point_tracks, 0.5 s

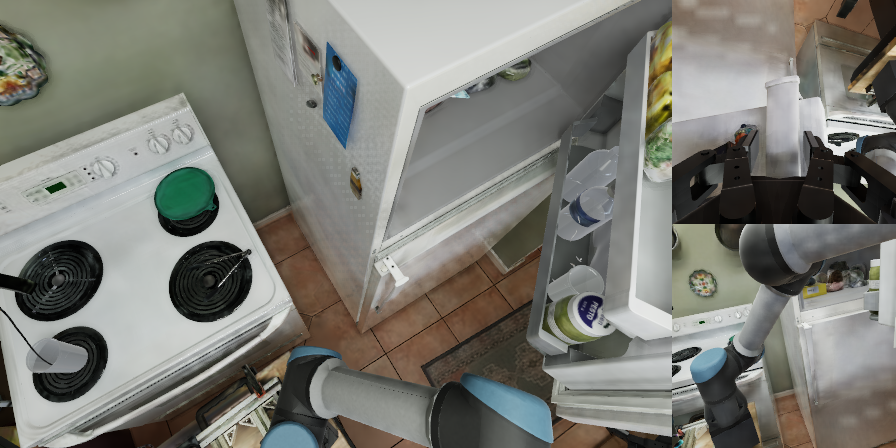R 530 359 675, -56 -21 80, -68 67 -30, 40. Camera 1058, 0 -41 -91
0: (711.2, 465.3, 0.579)
1: (628.7, 404.0, 0.684)
2: (614.2, 430.9, 0.666)

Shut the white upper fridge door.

0: (709.8, 463.6, 0.579)
1: (622.6, 411.5, 0.678)
2: (617.8, 420.5, 0.672)
